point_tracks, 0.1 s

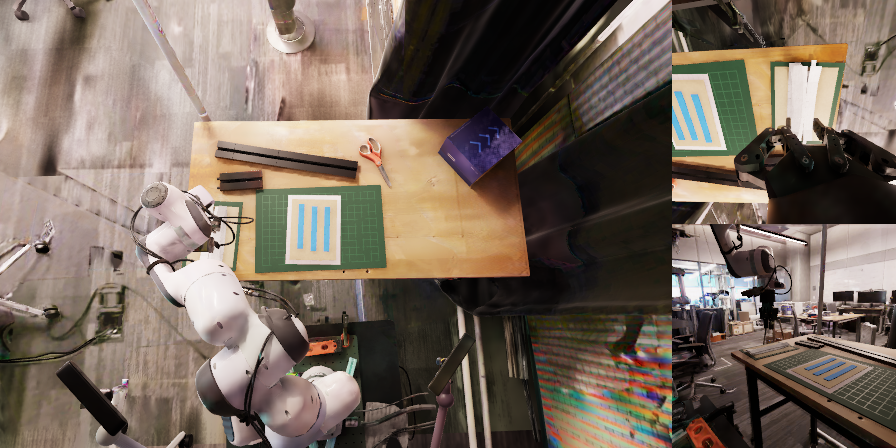R -409 16 1217, 1 25 97, -100 -4 2, 38. Camera 1308, 0 -24 -97
0: (193.6, 219.3, 1.101)
1: (216.5, 229.5, 1.217)
2: (198.4, 228.8, 1.218)

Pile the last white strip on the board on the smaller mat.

done
